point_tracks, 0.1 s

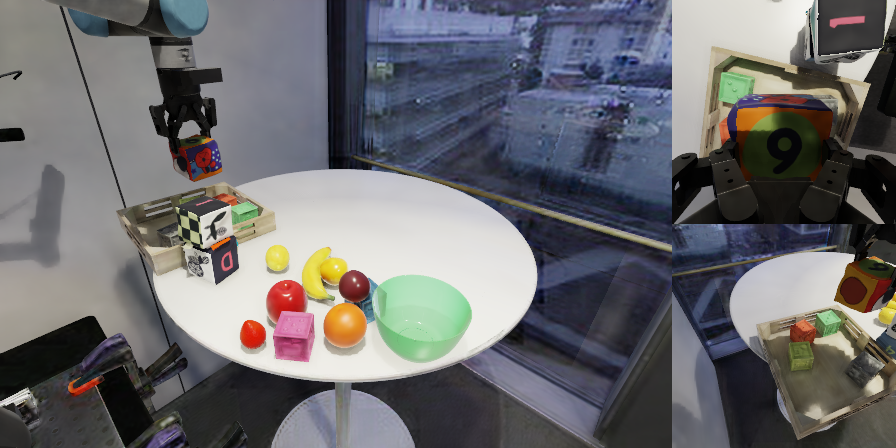R -313 -171 760, 0 88 48, -58 39 -72, 62. Camera 452, 0 -88 -48
0: (180.5, 86.6, 0.703)
1: (208.0, 141.2, 0.790)
2: (174.9, 149.8, 0.731)

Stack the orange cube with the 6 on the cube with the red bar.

0: (171.1, 89.9, 0.617)
1: (194.2, 153.1, 0.690)
2: (175.3, 158.7, 0.659)
